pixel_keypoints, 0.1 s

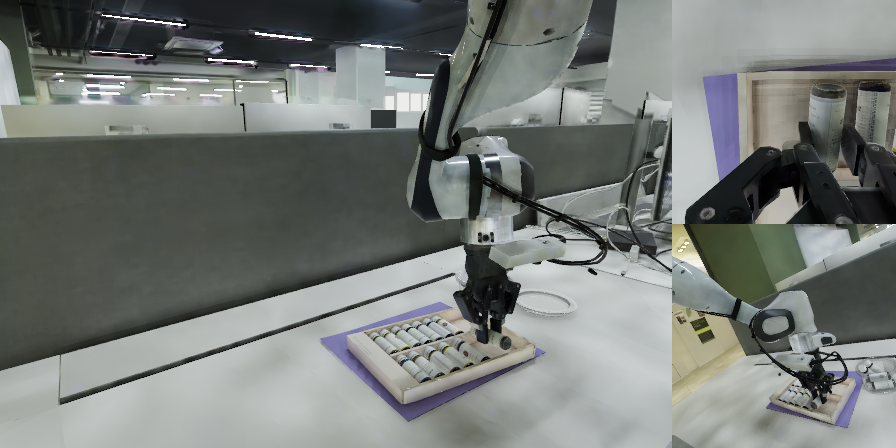R 276 198 701, 8 99 10, -91 11 -39, 23. Camera 404, -2 -97 -23

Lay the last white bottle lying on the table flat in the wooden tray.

R654572484656666492649670505
